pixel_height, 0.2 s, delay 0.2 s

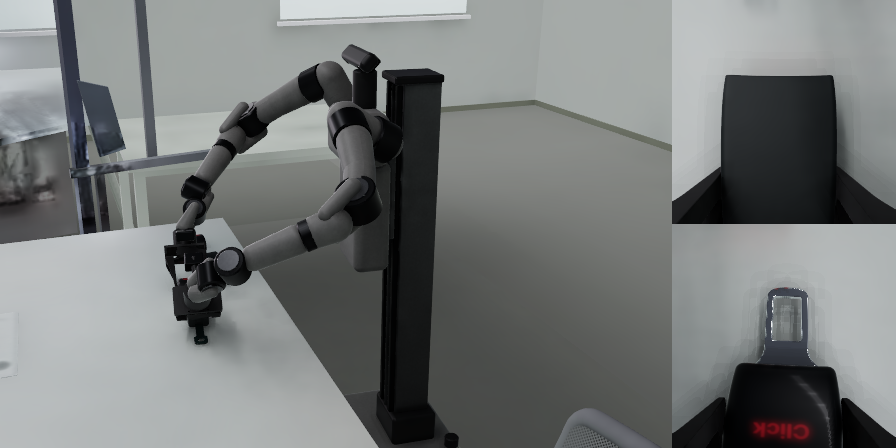R -360 804 1783, 14 74 -66, -98 0 -21, 53. L -308 803 1609, -13 75 64, 98 -1 21, 48. Base. Camera 825, 0 34 94, 100 0 0

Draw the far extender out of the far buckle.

R187282021499500500459 L198315022500500500456 B500500500
